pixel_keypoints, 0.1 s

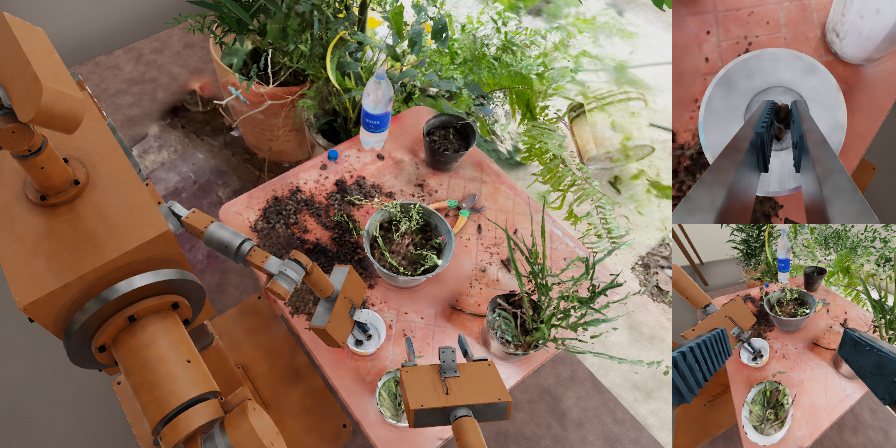R 180 219 915, -7 -47 88, 100 -7 4, 88. L 60 250 1174, 45 62 64, -35 78 -52, 12. Camera 1189, 0 -53 -85

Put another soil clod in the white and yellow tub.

R617755500 L508628515528674516532660512
